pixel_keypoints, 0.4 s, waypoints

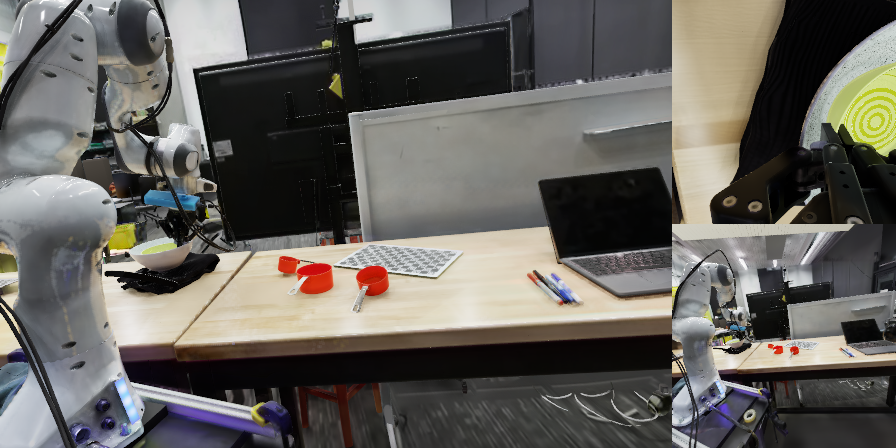R -442 71 1205, -12 96 26, -99 -14 7, 4. Camera 386, -12 -96 -23

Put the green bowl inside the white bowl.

R348477500354539500341535500
